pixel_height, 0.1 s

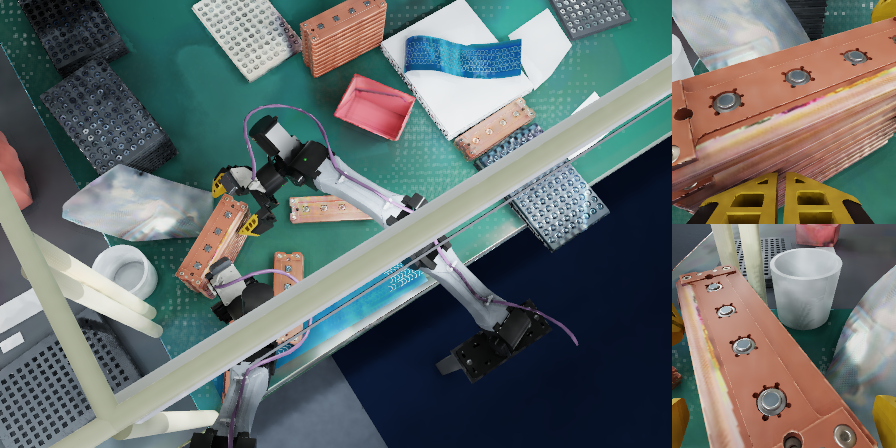R -216 1217 399, -77 32 -55, -58 2 82, 92. L -230 1234 269, -54 43 72, 80 1 60, 0. Camera 1349, 0 96 29, 100 0 0

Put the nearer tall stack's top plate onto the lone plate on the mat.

R230211135501500500474 L222276115500500500500
